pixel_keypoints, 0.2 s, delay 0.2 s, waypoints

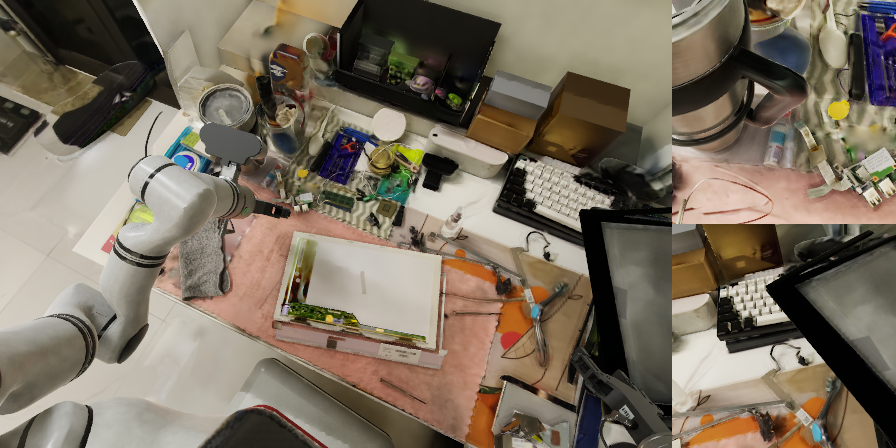R 371 203 509, 20 -26 95, 85 52 -4, 56. L -133 -33 731, 18 2 98, 94 30 -17, 58. Camera 752, 0 -38 -92

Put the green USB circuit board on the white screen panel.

R814819497733711509776757505 L423468511460483513426473507
